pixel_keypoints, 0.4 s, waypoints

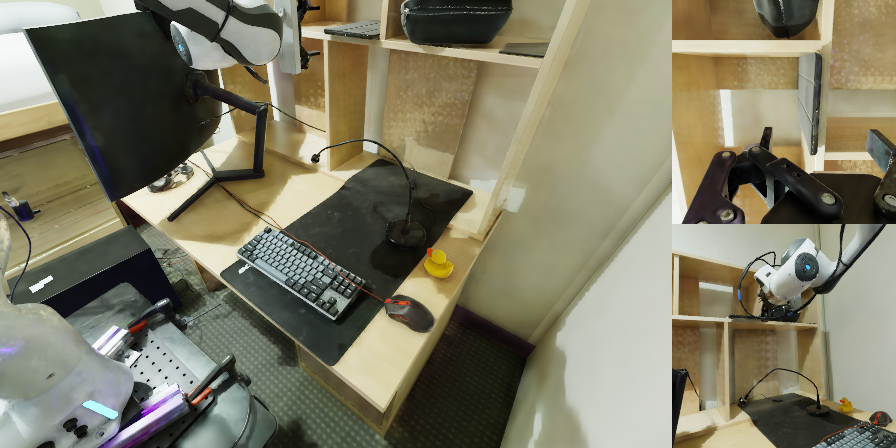R -44 -474 744, 69 -45 57, -2 77 63, 89. Camera 630, -1 -77 -64

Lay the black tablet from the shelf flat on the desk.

R450215508484164508486242509
